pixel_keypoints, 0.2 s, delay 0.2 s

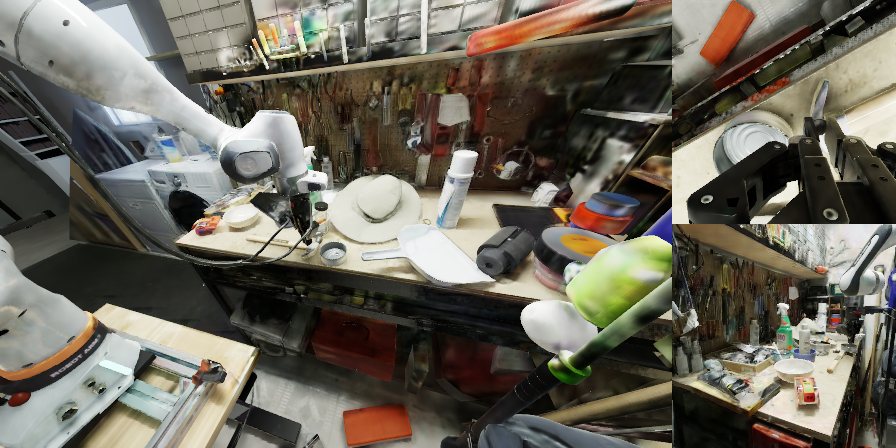R -89 49 602, 11 82 56, -68 -35 64, 13. Camera 449, -8 -82 -57

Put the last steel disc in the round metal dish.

R488483502494534509490531494
